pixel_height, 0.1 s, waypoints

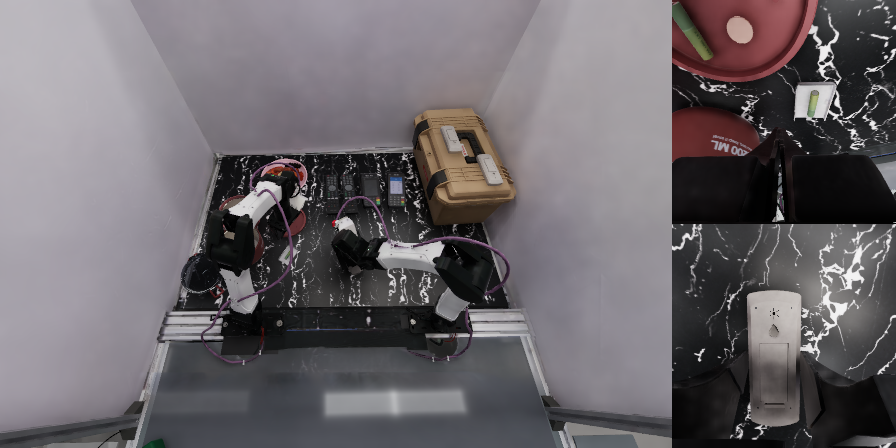R 43 924 406, -26 80 54, 88 -5 48, 49. L -200 882 468, -2 100 -4, 86 0 -51, 0. Camera 952, 0 86 50, 100 0 0

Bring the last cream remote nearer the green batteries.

R344251042508504509455 L281236071500500500500
